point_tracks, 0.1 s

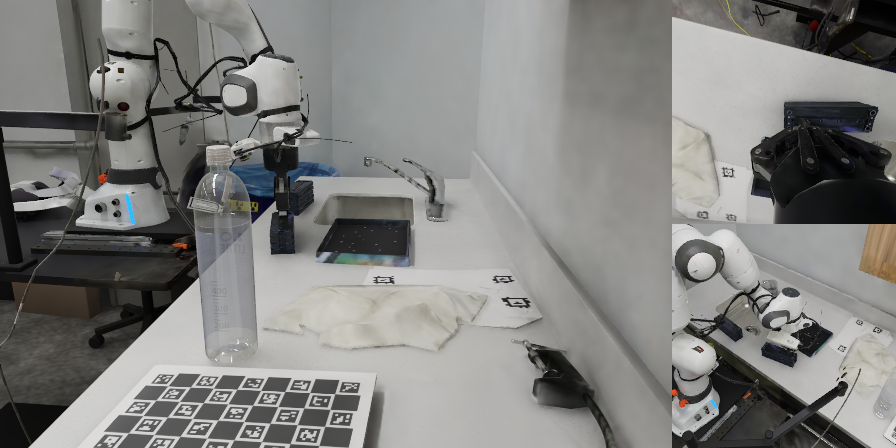R -116 -8 1175, 0 96 28, -9 -28 96, 3. Camera 387, -1 -96 -28
0: (281.6, 166.1, 1.142)
1: (283.0, 221.8, 1.164)
2: (283.1, 218.9, 1.186)

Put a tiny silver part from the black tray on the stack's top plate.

0: (282.4, 166.5, 1.143)
1: (283.9, 221.9, 1.167)
2: (283.9, 219.4, 1.186)
